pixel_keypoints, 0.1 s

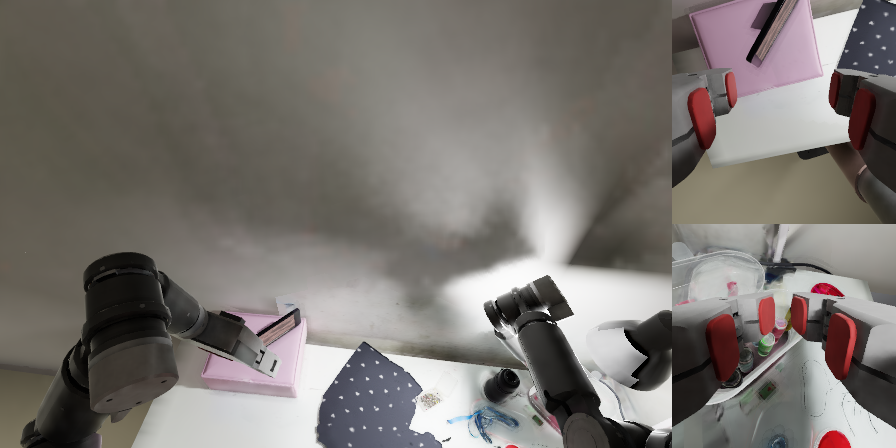R 578 448 729, 67 67 32, -16 55 -82, 23. L -182 275 658, 5 54 84, 93 28 -24, 104. Base. Camera 905, 1 -70 -72

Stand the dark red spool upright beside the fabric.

R728755501748781498755806505 L393680500440717499386682501 B500500500
